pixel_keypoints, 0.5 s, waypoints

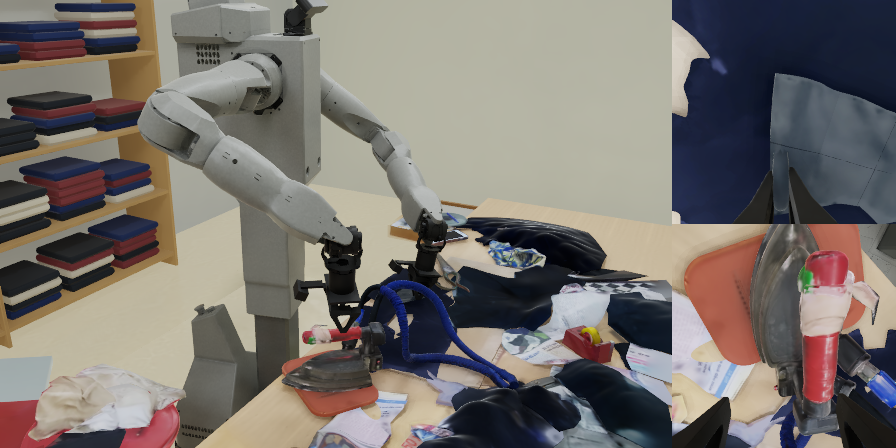R 11 212 1407, -2 85 53, -14 -52 84, 65. L 242 213 1866, -17 94 29, -24 -33 91, 9. Base. Camera 881, 0 -94 -34

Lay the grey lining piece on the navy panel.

R506577500507661498502622502 L590558492580612490583617495 B500500500
